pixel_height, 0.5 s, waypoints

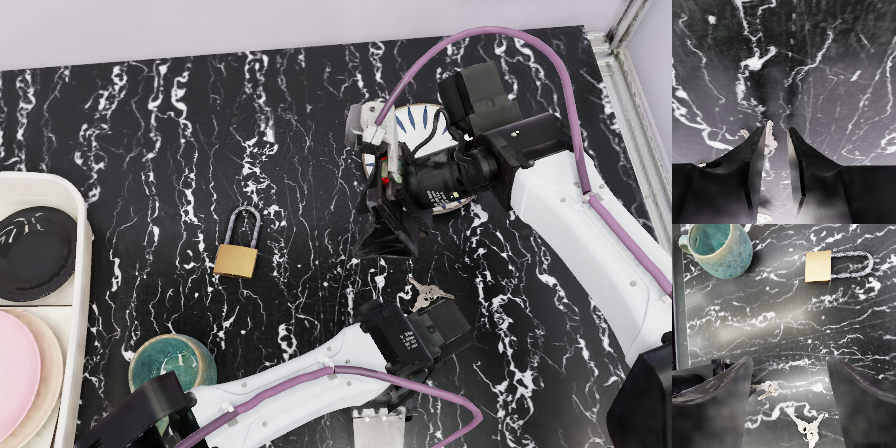R 22 653 296, -86 50 -6, 7 23 97, 61. L 40 828 169, -1 100 -1, -100 -1 -6, 21. Camera 847, -1 91 42, 100 1 0

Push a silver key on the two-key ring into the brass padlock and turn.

R361225195500500500499 L371366010500500500501
